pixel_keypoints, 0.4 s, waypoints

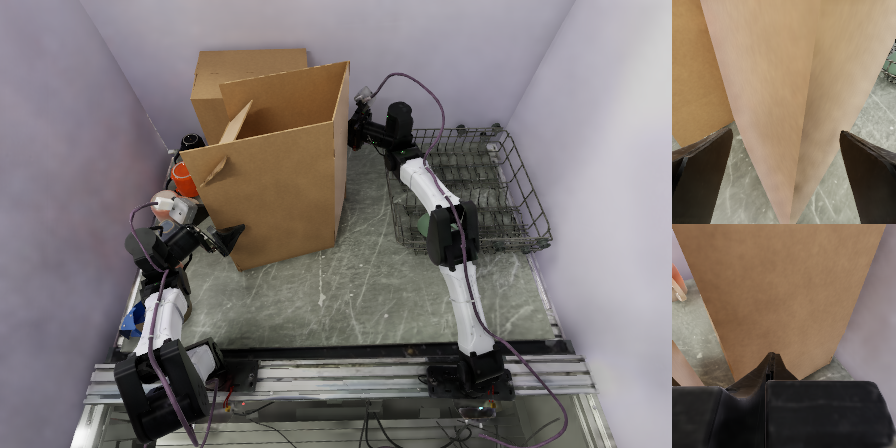R -2 -258 1029, -90 -37 25, 44 -75 49, 0. L -258 -17 873, 63 -68 39, 78 52 -35, 91. Camera 956, 0 -55 -83

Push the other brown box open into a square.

R544383528506363532509357532 L333586472381532491358513470
